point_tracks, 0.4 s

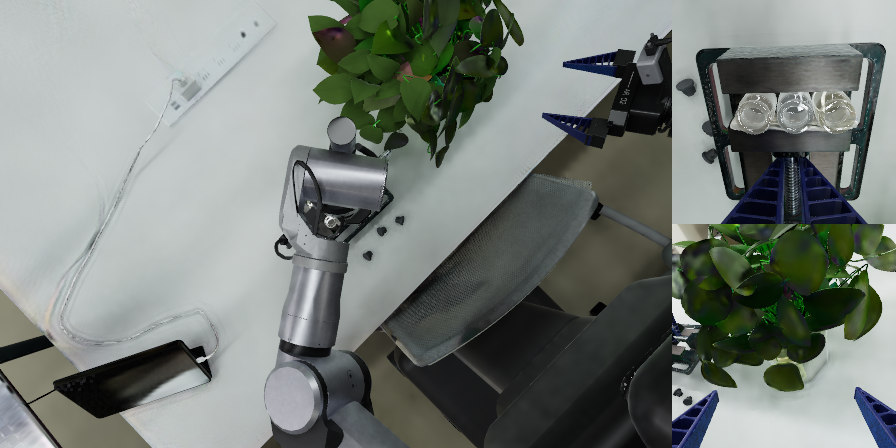R 354 -213 805, -86 -30 42, 44 -85 30, 103. L 10 -50 911, 0 6 100, -69 -73 4, 13. Camera 1002, 0 -5 -100
0: (643.3, 104.2, 0.754)
1: (546.8, 120.0, 0.786)
2: (570.8, 60.2, 0.823)
10: (342.2, 187.3, 0.791)
11: (335.1, 189.2, 0.912)
12: (347.9, 202.6, 0.910)

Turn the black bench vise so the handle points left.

0: (643.2, 104.1, 0.754)
1: (546.7, 119.9, 0.786)
2: (570.8, 60.2, 0.823)
10: (342.2, 186.6, 0.790)
11: (337.7, 191.0, 0.910)
12: (345.1, 199.2, 0.909)
